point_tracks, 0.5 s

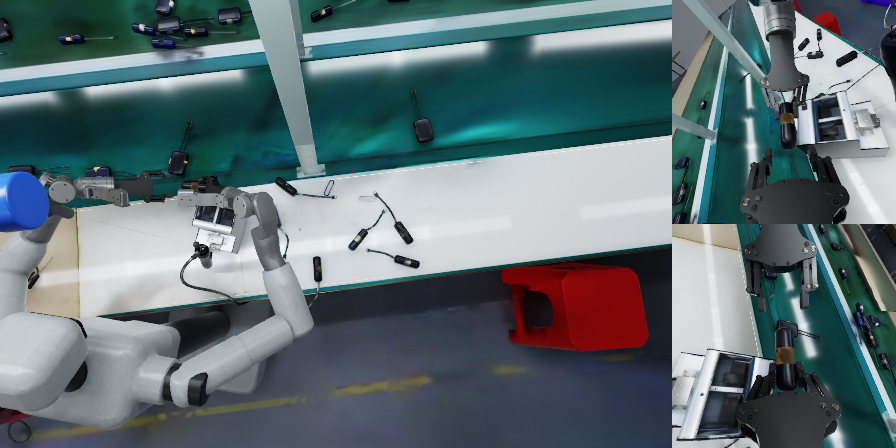R -399 -110 1200, -72 -25 65, 8 -96 -28, 27. L -490 -110 1175, 88 -7 47, -8 95 29, 51. Camera 1412, 0 -15 -99
0: (223.9, 195.4, 1.122)
1: (202.4, 194.9, 1.207)
2: (202.2, 179.3, 1.193)
10: (121.9, 187.2, 1.118)
11: (168.8, 197.9, 1.185)
12: (167.9, 174.2, 1.164)

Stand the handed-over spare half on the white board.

0: (223.8, 195.5, 1.122)
1: (202.3, 190.4, 1.203)
2: (202.2, 183.9, 1.197)
10: (142.0, 186.7, 1.143)
11: (186.8, 196.5, 1.209)
12: (186.2, 174.8, 1.190)
